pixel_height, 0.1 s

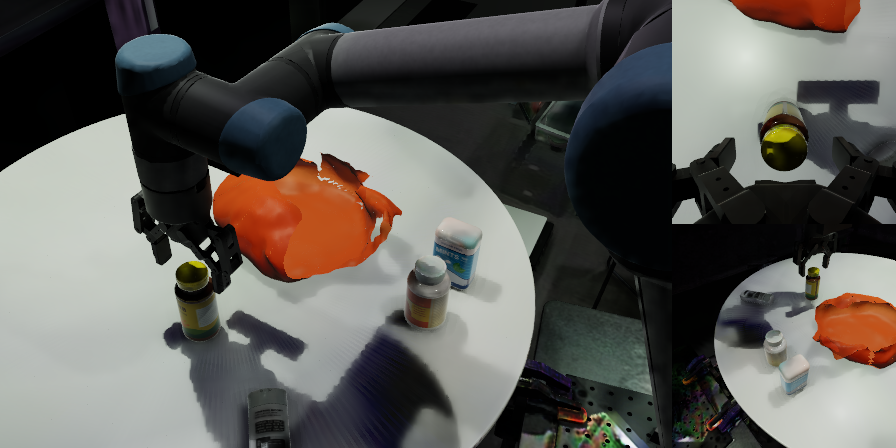R -178 628 626, -1 100 0, 85 1 -53, 85. Camera 736, 0 66 75, 100 0 0

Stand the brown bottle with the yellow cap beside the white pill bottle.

R197294067500500500501
